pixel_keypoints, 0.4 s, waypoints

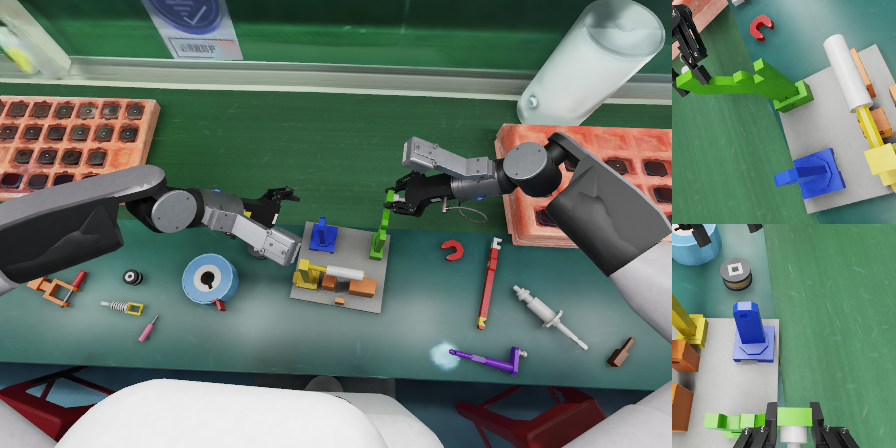R 111 -52 705, -70 12 71, 18 -93 33, 24. L -95 -15 689, 52 4 86, -37 91 19, 66. Camera 841, 0 -33 -94

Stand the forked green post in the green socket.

R608447513553473516555455508 L406482500443520501459456499
